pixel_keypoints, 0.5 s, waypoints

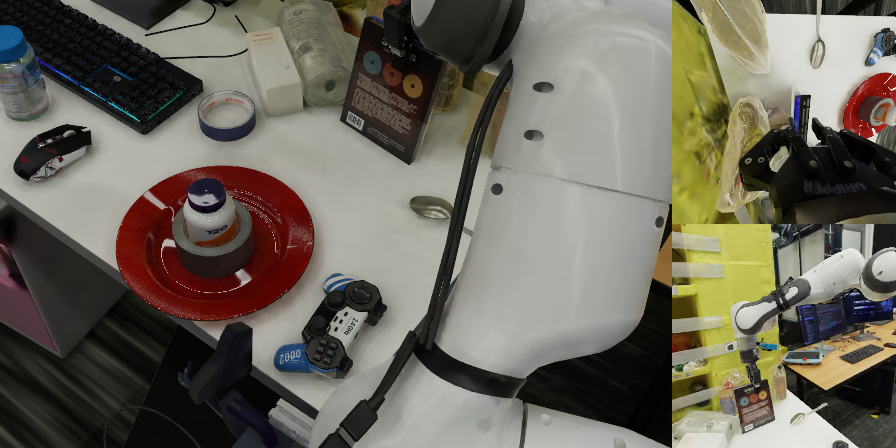R 101 -230 1138, -16 75 64, -66 41 -64, 36. Camera 875, 1 -63 -77

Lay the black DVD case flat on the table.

R592128487576237478567244498
